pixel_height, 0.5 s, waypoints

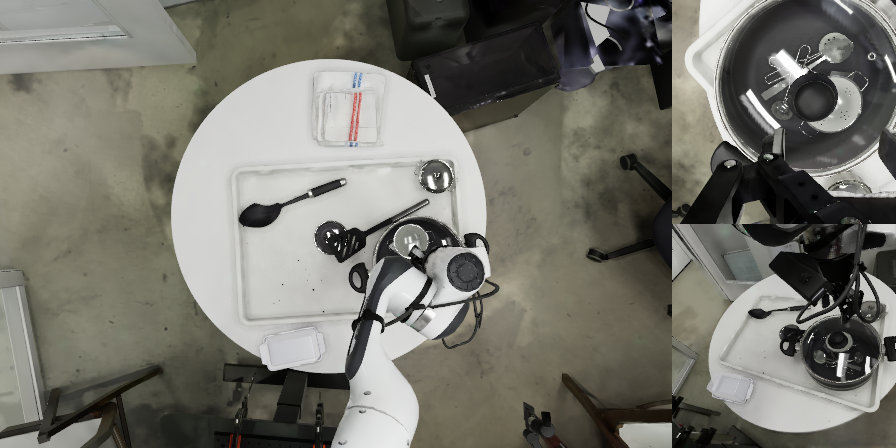R 223 1260 -46, -1 100 -1, -82 0 57, 68. Camera 1526, 0 100 4, 100 0 0

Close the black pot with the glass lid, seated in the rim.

R423263158504500496499
